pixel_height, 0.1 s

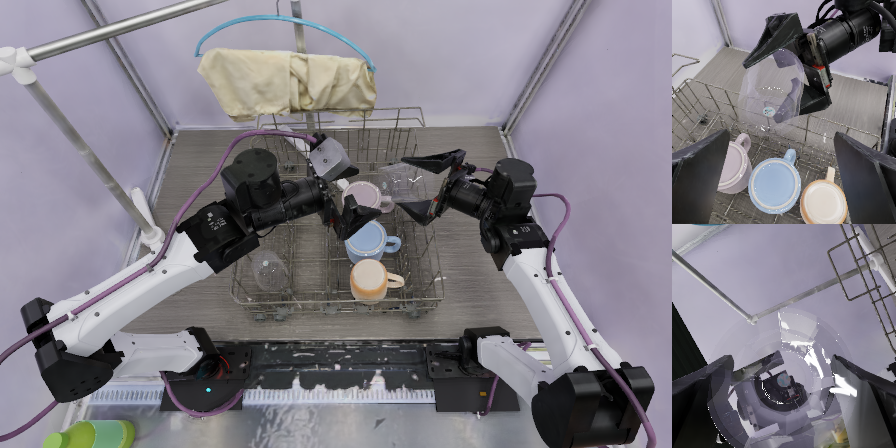R 126 531 401, -78 16 60, -15 89 -43, 81. L 40 479 340, 92 8 40, 39 5 -92, 89. Camera 856, -1 87 50, 100 1 0

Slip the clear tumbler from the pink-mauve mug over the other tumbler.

R406173356507499505459 L365190371500500502500
